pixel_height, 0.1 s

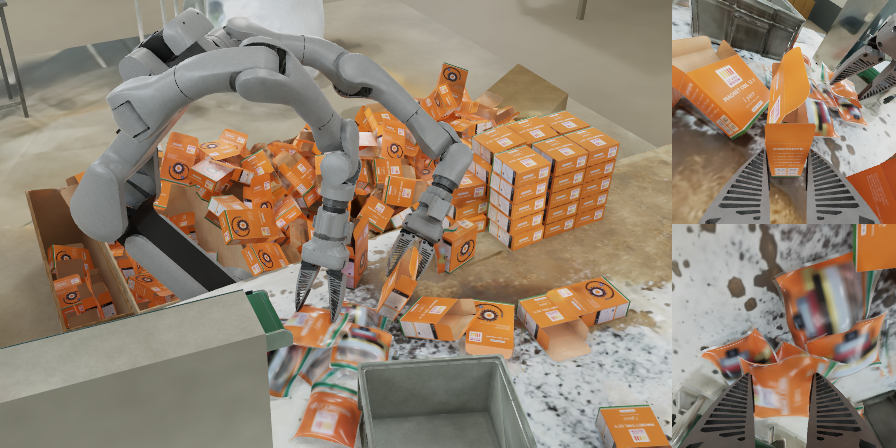R -43 1176 1373, -17 93 -33, 91 1 -42, 78. L 158 1206 1537, -44 61 -66, -88 -43 19, 51. Camera 1270, 0 56 83, 100 0 0

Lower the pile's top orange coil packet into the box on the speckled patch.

R320306110499499499482 L401277064500500500497
